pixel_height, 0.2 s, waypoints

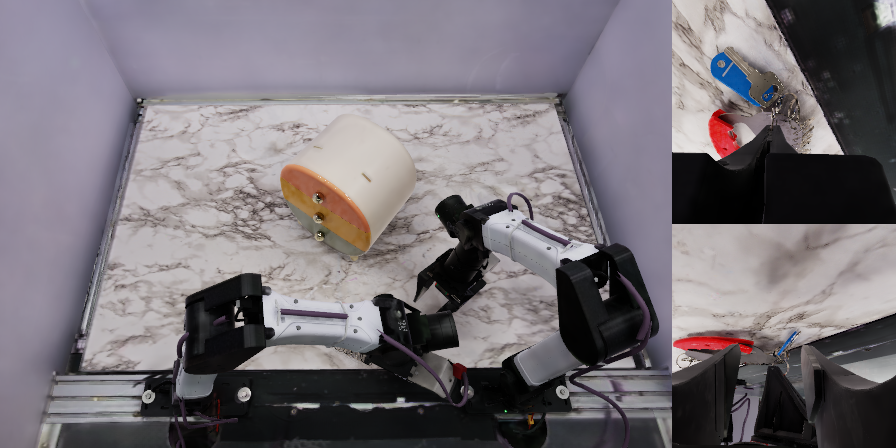R 188 909 330, -21 96 -19, 66 0 -75, 47. L 89 922 241, 18 98 6, -46 14 -88, 2. Camera 965, 0 87 49, 100 0 0

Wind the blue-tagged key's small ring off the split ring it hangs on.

R430305055500500500499 L387347053504498493498
